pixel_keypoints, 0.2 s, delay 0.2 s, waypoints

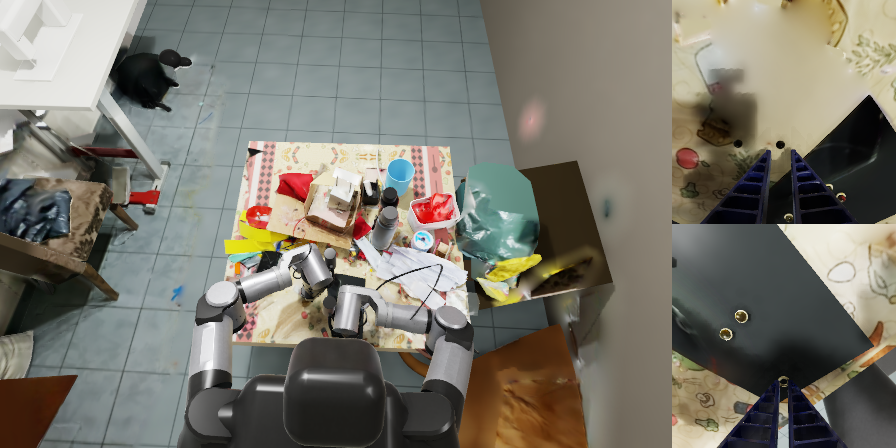R 19 359 1210, -1 41 91, 69 67 -30, 9. L -58 243 1265, -1 42 91, 72 -63 30, 19. Camera 1274, 1 -42 -91

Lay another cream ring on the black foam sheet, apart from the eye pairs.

R505650504503655503507661505 L483590506489597506479611504
